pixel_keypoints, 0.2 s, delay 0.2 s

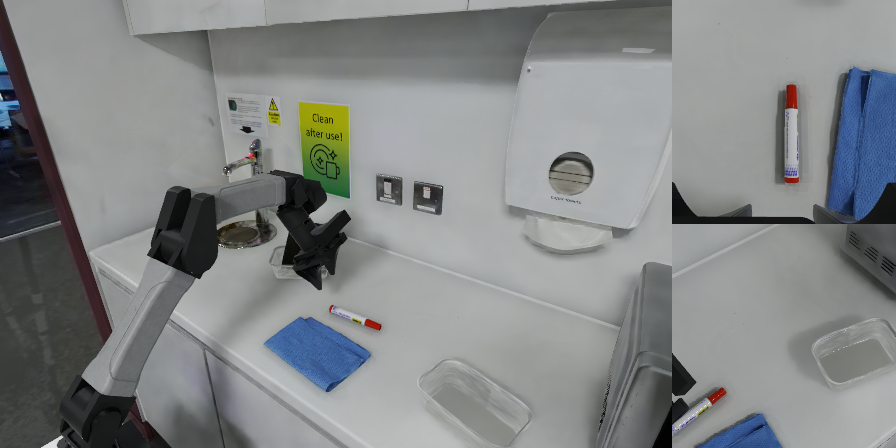R -28 128 920, 56 80 21, -53 54 -66, 53. Camera 597, -2 -91 -42

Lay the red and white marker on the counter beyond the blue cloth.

R456516492493564491479590496
